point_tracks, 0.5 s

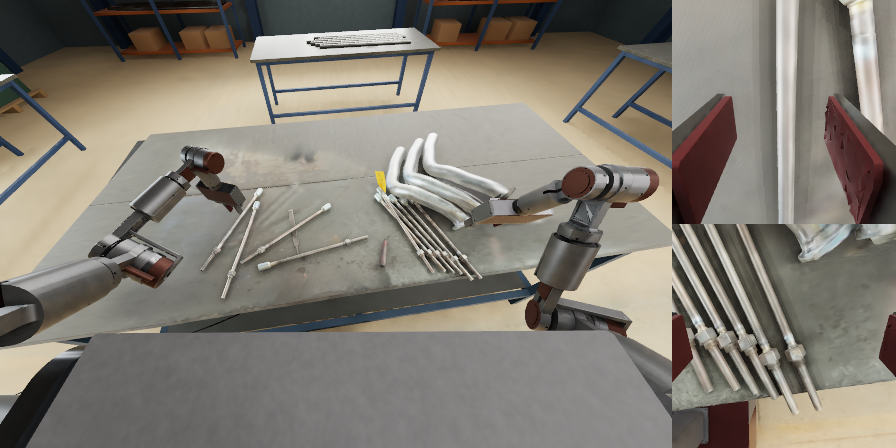R 469 -3 690, 2 25 97, 100 -2 -2, 84. L -433 -61 921, 4 50 86, 96 23 -18, 40. Base. Head 0 54. Camera 766, -2 -59 -81
0: (510.4, 211.7, 0.574)
1: (465.5, 223.4, 0.691)
2: (498.3, 222.8, 0.689)
10: (220.9, 192.1, 0.817)
11: (241.2, 211.3, 0.916)
12: (229.1, 208.3, 0.927)
base: (0.000, 0.000, 0.000)
head: (0.000, 0.947)

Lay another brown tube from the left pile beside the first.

0: (510.4, 211.7, 0.574)
1: (465.6, 223.3, 0.691)
2: (498.3, 222.7, 0.689)
10: (225.4, 198.2, 0.846)
11: (244.8, 216.1, 0.944)
12: (232.9, 213.1, 0.955)
head: (0.000, 0.945)
